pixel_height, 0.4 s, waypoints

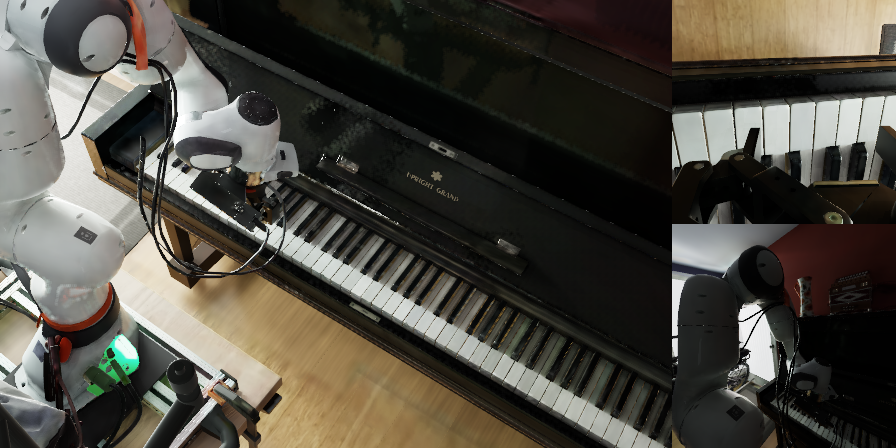R -186 1203 889, -18 98 11, -81 -21 55, 88. Camera 1240, 0 81 58, 100 0 0

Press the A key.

R245211037501500499500
